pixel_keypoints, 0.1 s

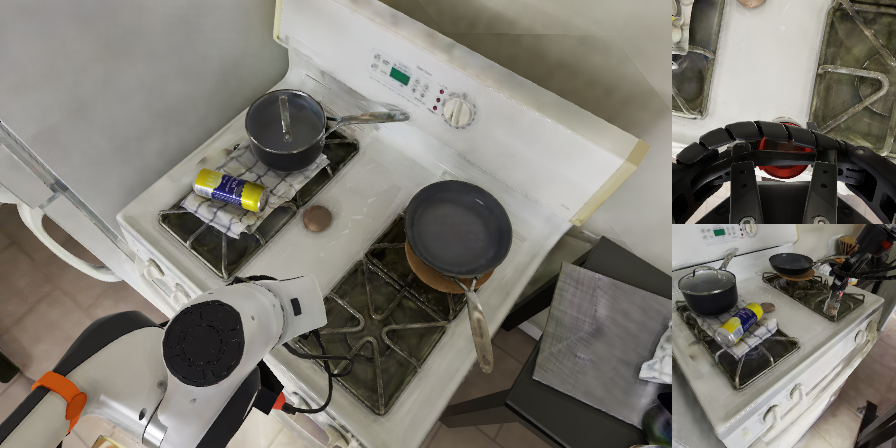R -87 128 704, 8 8 99, 86 50 -10, 42. Camera 827, 1 -45 -89

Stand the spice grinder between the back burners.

R434617511444601506456612512
